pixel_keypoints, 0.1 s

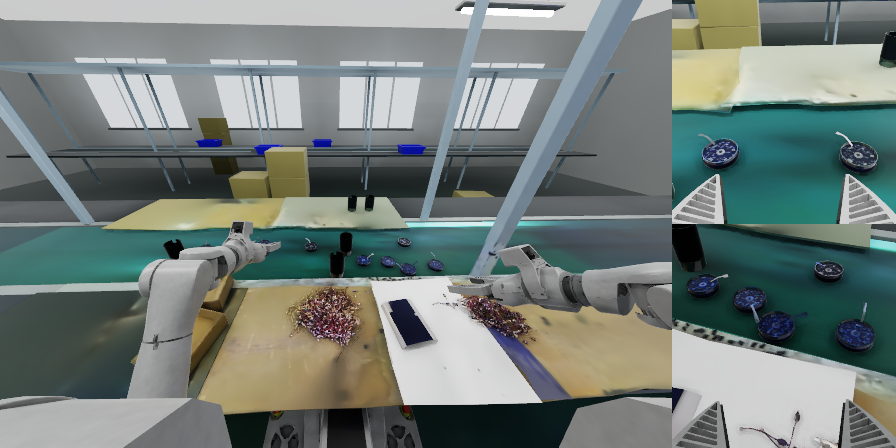R 399 189 588, -26 26 93, 93 -18 31, 86. L -267 78 722, 4 -4 100, 100 3 -4, 86. Base. Camera 573, 0 -87 -50

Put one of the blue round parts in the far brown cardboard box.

R668593500613598498639582503 L416538500446531500415529500 B510500500
